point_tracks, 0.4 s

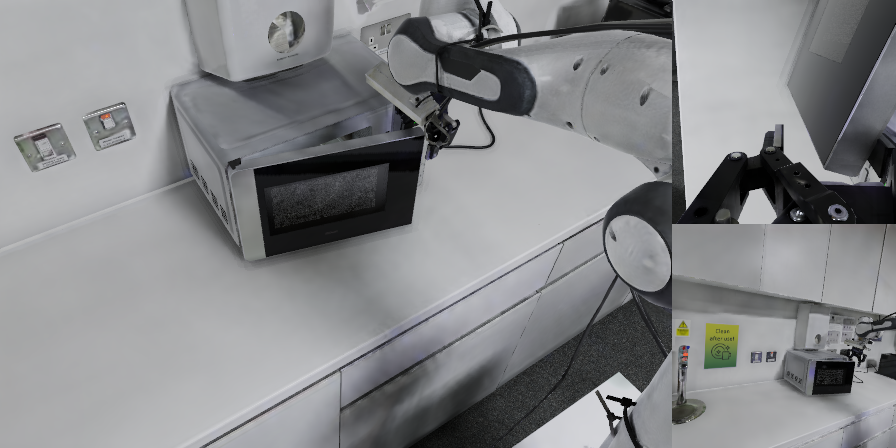R 152 -148 1017, -4 62 78, -61 -64 47, 63. Camera 869, 0 -68 -73
0: (429.8, 91.8, 0.923)
1: (433.8, 157.3, 0.997)
2: (403.4, 131.7, 1.037)

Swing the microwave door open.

0: (447.5, 115.3, 0.878)
1: (448.3, 181.5, 0.954)
2: (416.0, 153.8, 0.991)
